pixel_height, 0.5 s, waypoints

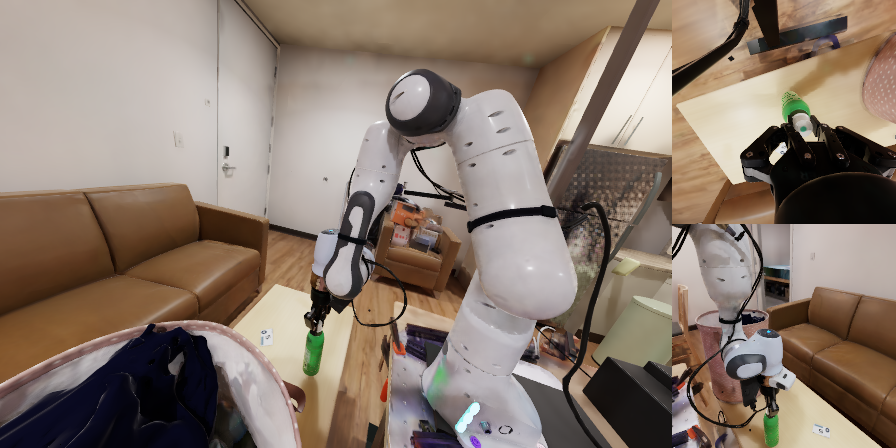R 30 539 550, 2 100 -2, -52 -1 -85, 36. Camera 770, 5 29 95, 99 -17 0

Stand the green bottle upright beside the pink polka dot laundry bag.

R310352241502493502464
